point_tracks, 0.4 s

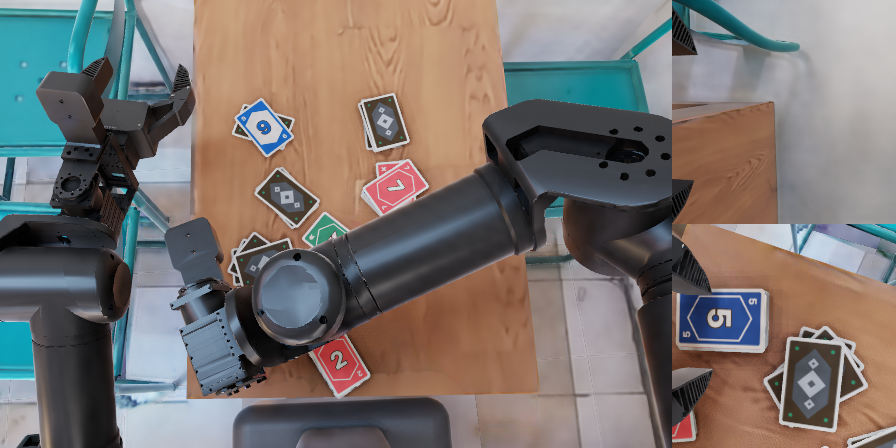R -104 152 691, 0 24 97, 92 -39 10, 61. L -248 -217 705, 11 -85 51, 99 11 -4, 94. Camera 750, 0 -24 -97
0: (239.9, 337.3, 0.574)
1: (226.6, 353.2, 0.687)
2: (284.4, 327.9, 0.695)
10: (120.3, 129.4, 0.643)
11: (191.5, 64.6, 0.702)
12: (107.2, 56.5, 0.707)

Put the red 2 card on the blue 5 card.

0: (289.4, 348.5, 0.573)
1: (269.2, 364.8, 0.685)
2: (325.2, 335.0, 0.694)
